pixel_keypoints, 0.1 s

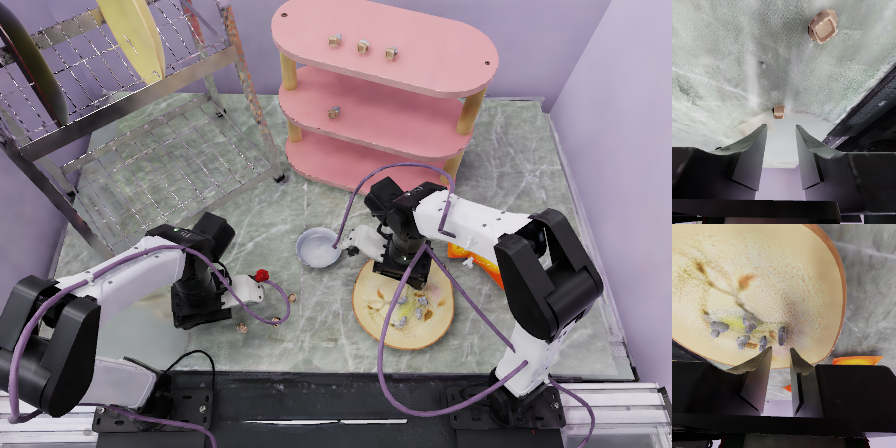R 158 108 989, -1 52 86, 26 -83 50, 23. L -275 172 951, -3 53 85, 19 84 -52, 38. Camera 947, 1 -51 -86

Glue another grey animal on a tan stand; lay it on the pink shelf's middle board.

R589545513577599514580574511 L341597506357655509357615505
